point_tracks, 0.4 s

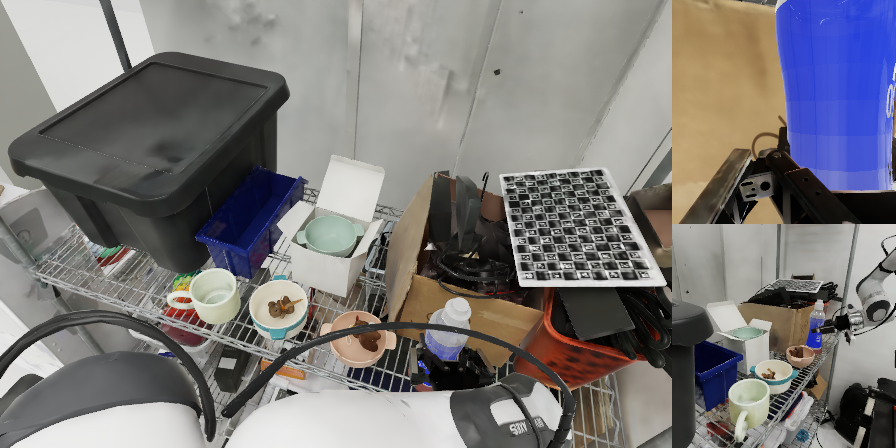R 193 216 762, -1 -44 90, -100 -2 -2, 63. Camera 800, 2 -71 -70
0: (457.6, 391.6, 0.654)
1: (461.7, 339.8, 0.763)
2: (417.5, 339.4, 0.761)

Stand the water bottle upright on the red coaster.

0: (456.0, 395.8, 0.667)
1: (450.0, 344.2, 0.775)
2: (427.4, 344.0, 0.774)
